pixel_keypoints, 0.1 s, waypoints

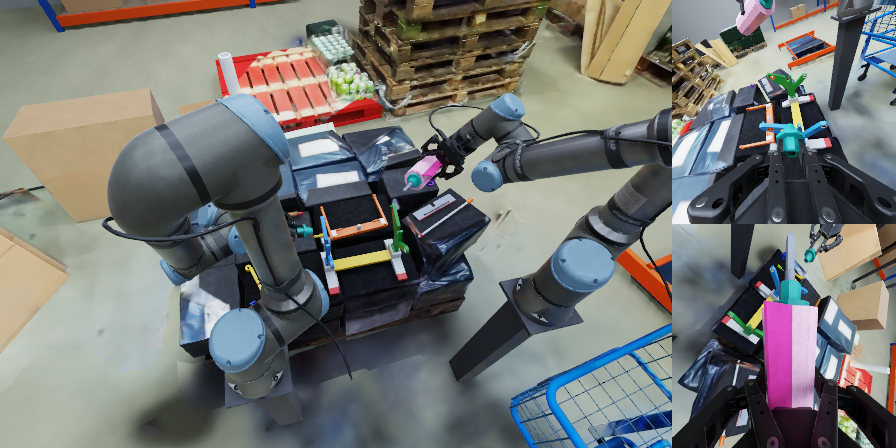R 292 -178 1079, -51 39 77, -63 -78 -3, 69. L -121 24 1081, 71 16 69, 16 91 -38, 25. Camera 1146, -1 -61 -79

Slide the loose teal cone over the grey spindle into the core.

R615389502594435502578408498 L432503500464515505462507496
